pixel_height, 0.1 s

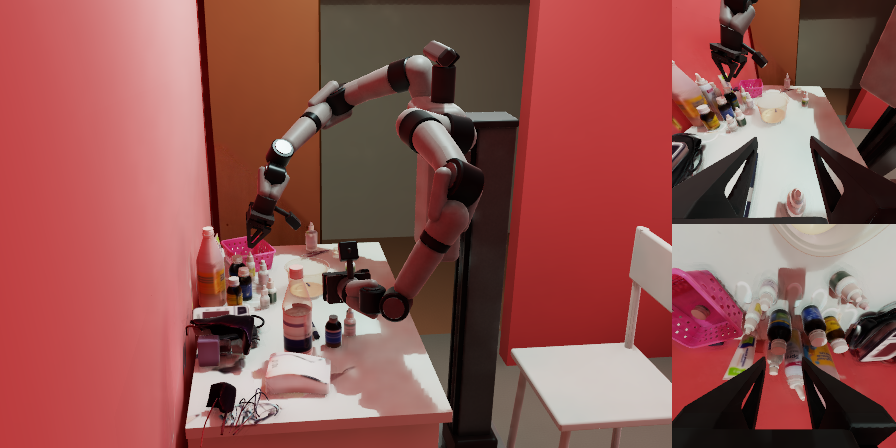R -229 714 1823, -36 93 -4, 14 1 -99, 44. L 11 718 1585, -21 16 96, 98 0 21, 64. Camera 857, 0 34 94, 100 0 0

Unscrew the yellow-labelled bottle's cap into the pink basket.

R251247140499512502501 L341278139500500500501
